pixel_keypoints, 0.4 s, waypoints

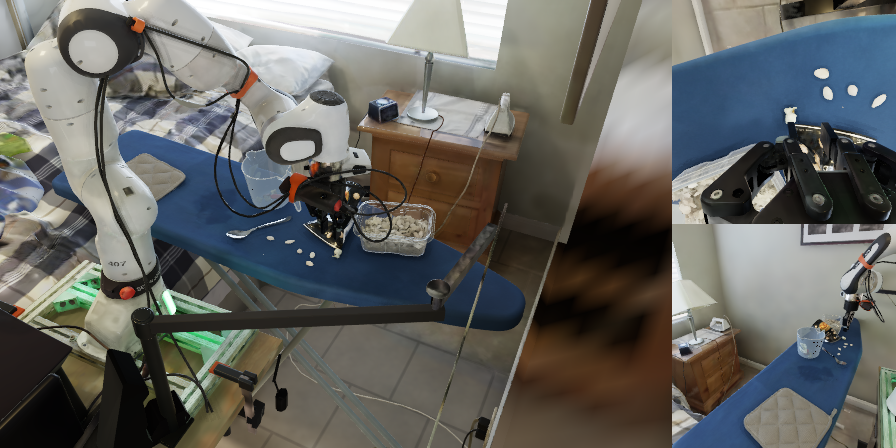R -12 16 1371, 1 76 64, -83 -35 43, 30. Camera 914, 0 -79 -61

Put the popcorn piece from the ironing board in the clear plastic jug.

R500463512508529511493519509
